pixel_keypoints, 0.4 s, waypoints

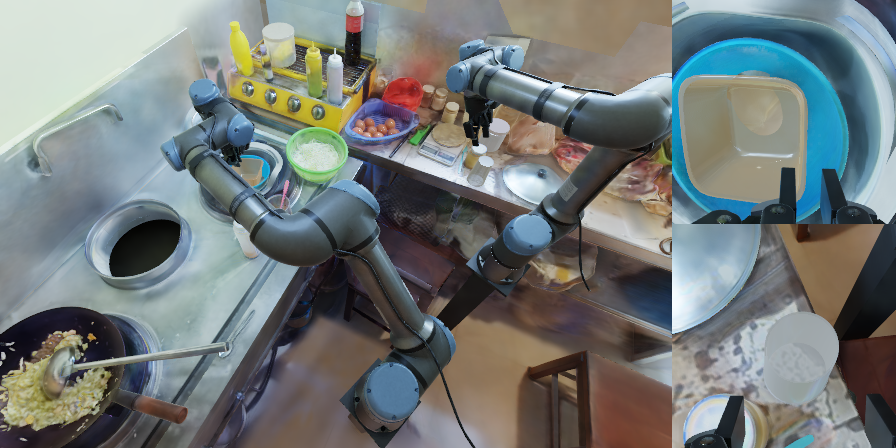R 517 -300 1182, 33 78 53, -72 57 -39, 61. L -336 -212 1129, 2 42 91, -14 90 -41, 14. Camera 1048, 1 -55 -84

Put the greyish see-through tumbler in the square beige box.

R643368543654402543639422539 L391373500401416498403399502
